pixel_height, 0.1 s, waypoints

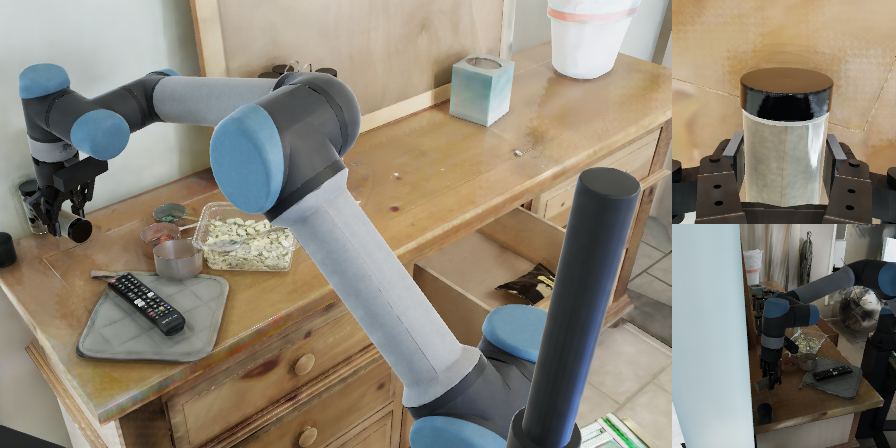R -490 741 1084, -11 99 8, -58 0 -81, 40. Camera 1083, 0 57 82, 100 0 0

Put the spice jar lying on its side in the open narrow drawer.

R083195413500499500477
